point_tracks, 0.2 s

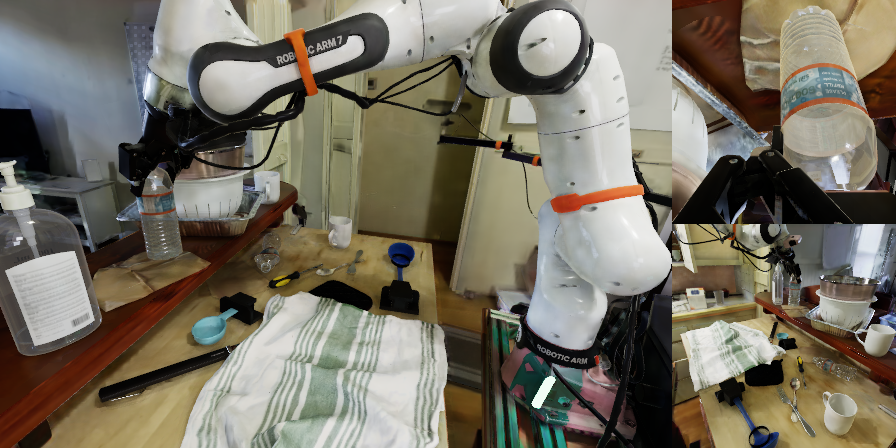R -342 -69 606, -47 74 49, -41 32 -86, 62. Camera 519, 4 -93 -38
0: (166.4, 131.0, 0.547)
1: (171.4, 182.7, 0.641)
2: (132.3, 192.3, 0.571)

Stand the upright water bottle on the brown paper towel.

0: (150.7, 144.9, 0.554)
1: (150.8, 195.6, 0.634)
2: (130.1, 201.4, 0.599)
